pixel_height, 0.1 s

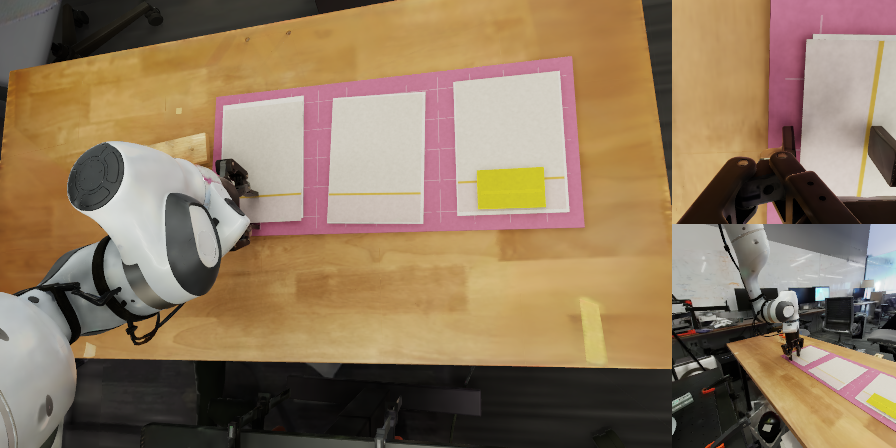R -335 689 141, -1 100 8, -3 -8 100, 50. Camera 706, -26 95 16, 97 26 0

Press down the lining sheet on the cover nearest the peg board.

R251209018503501499499
